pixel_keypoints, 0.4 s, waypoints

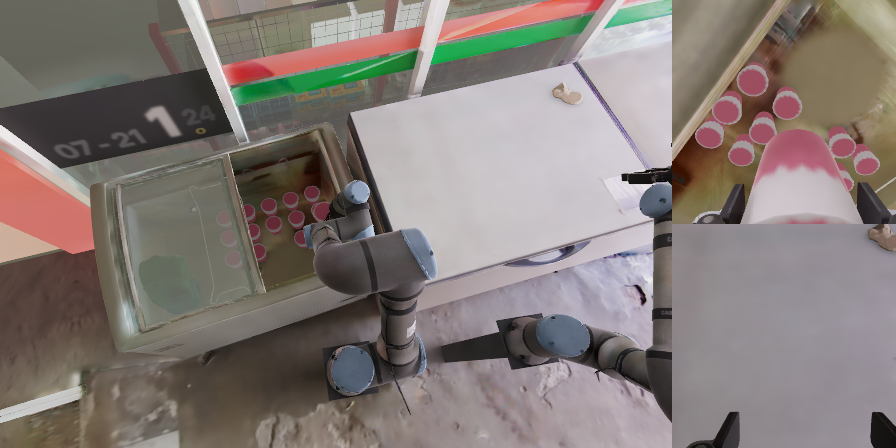R 838 -138 996, -11 -13 99, 98 -17 9, 87. L -25 -29 1402, -30 23 92, -51 78 -36, 79. Camera 1839, 0 -38 -92

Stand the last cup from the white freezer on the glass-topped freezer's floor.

R843426500780431499817422500 L471494617461515611465497600
